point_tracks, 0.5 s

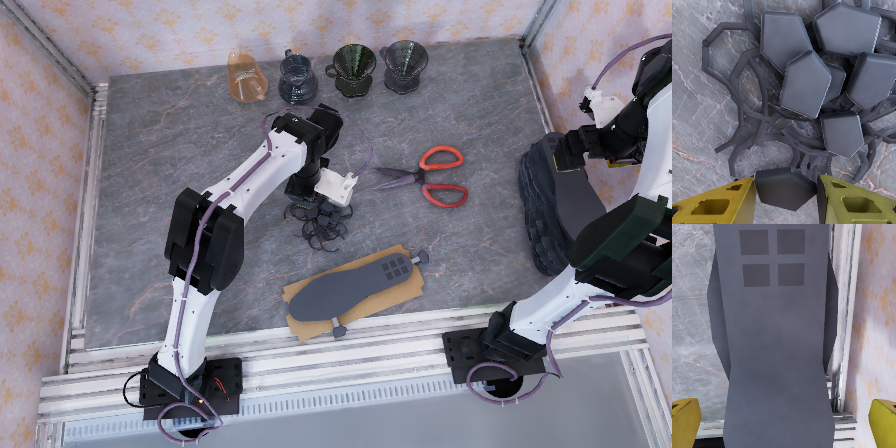R 466 -110 748, 6 32 95, 100 -7 -4, 80. L -58 -70 907, 2 32 95, -31 90 -30, 28. Camera 878, -2 -33 -94
0: (629.3, 129.4, 0.634)
1: (560.8, 166.4, 0.750)
2: (616.2, 162.2, 0.746)
10: (305.4, 168.7, 0.794)
11: (306.5, 202.4, 0.900)
12: (313.6, 183.5, 0.915)

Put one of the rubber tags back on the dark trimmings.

0: (629.3, 129.4, 0.634)
1: (560.6, 166.4, 0.750)
2: (616.5, 162.2, 0.746)
10: (307.5, 173.4, 0.808)
11: (307.3, 209.1, 0.911)
12: (315.5, 185.8, 0.931)
